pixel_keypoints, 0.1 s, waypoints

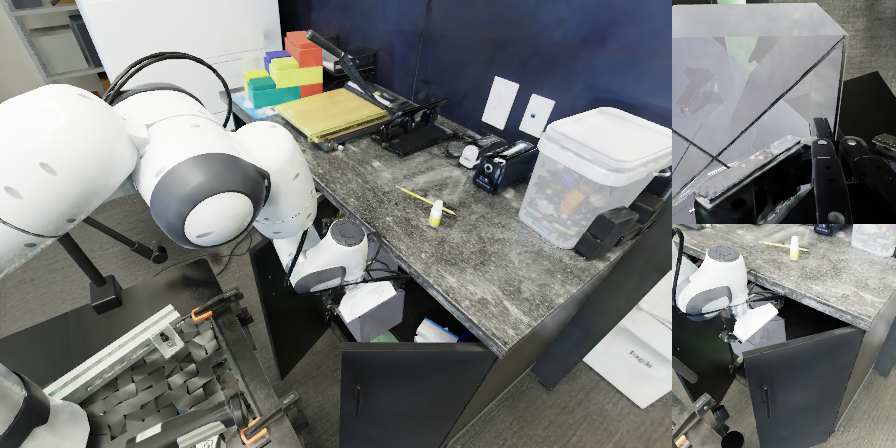R 26 218 967, 2 59 81, -85 43 -29, 4. Camera 984, 0 -74 -67

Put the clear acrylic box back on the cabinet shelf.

R517590531522613530518617533
